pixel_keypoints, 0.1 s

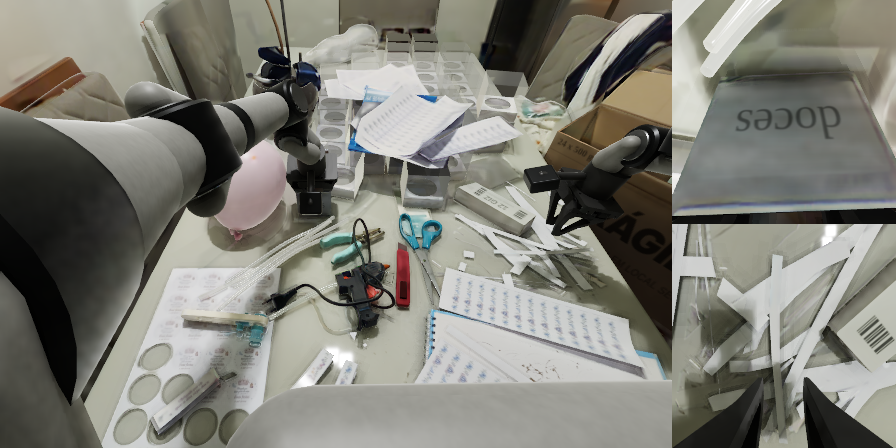R 403 3 608, -17 67 72, 8 -72 69, 25. L -47 -75 749, 1 46 89, -100 1 0, 37. Base. Camera 525, -1 -70 -72

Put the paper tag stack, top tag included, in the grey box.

R767426500724518497713487503 L477401495471452496493452495
